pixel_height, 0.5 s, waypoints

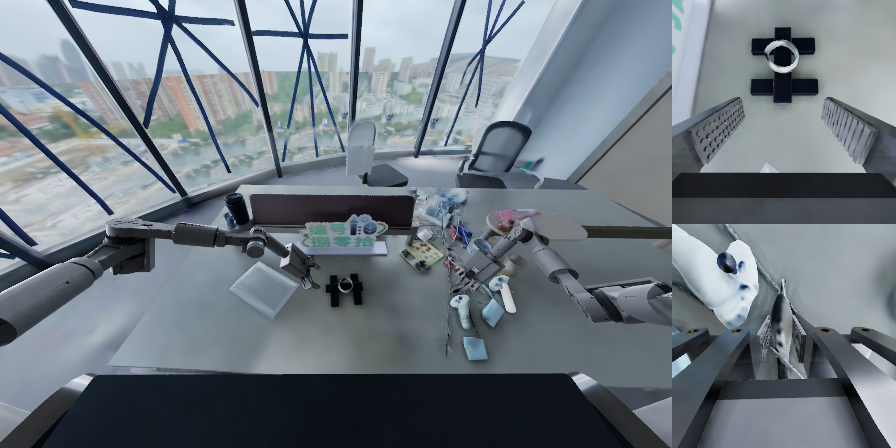R 552 782 419, -28 95 -13, -39 1 92, 23. L -73 695 416, 51 86 4, 6 1 -100, 78. Base. Camera 811, 0 68 73, 100 0 0

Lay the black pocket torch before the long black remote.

R444284091489500530495 L318278116500500500502
